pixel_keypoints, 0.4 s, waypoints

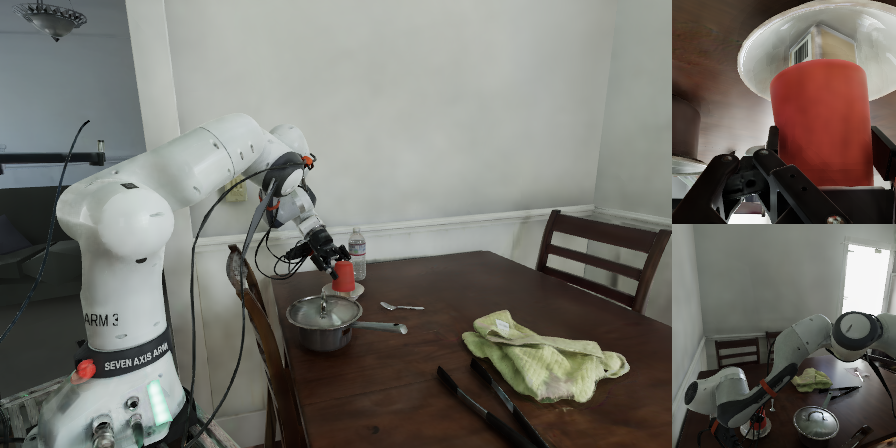R 22 162 1158, 53 76 -37, 70 -15 70, 66. Camera 498, -3 -98 -22

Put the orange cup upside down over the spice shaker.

R488537509502583523513577498
